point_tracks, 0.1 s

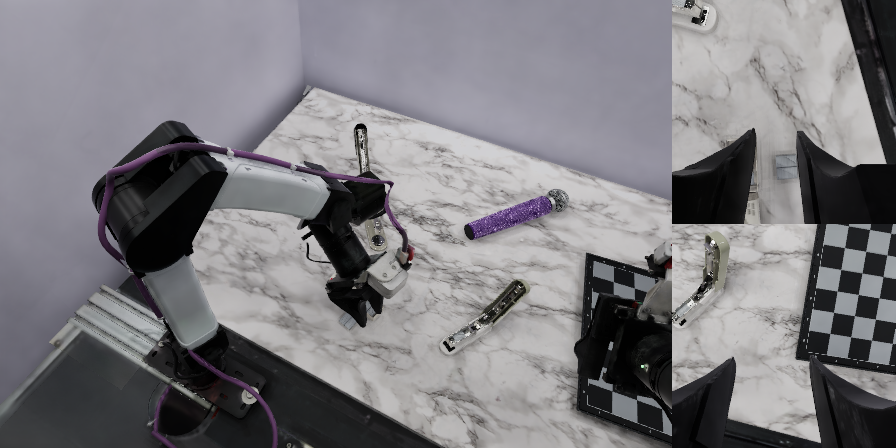R 346 160 546, 16 -15 97, 98 16 -14, 59. L 58 150 719, 52 84 14, -69 51 -51, 33. Camera 726, -1 -61 -79
0: (663.1, 402.3, 0.429)
1: (575.6, 343.6, 0.552)
2: (642.2, 356.3, 0.540)
10: (333.8, 253.9, 0.701)
11: (360.4, 323.8, 0.705)
12: (381.0, 304.3, 0.732)

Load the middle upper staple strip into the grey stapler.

0: (663.2, 402.4, 0.429)
1: (575.2, 343.5, 0.552)
2: (642.7, 356.4, 0.540)
10: (322.8, 256.4, 0.711)
11: (353.0, 323.7, 0.716)
12: (373.8, 302.7, 0.740)
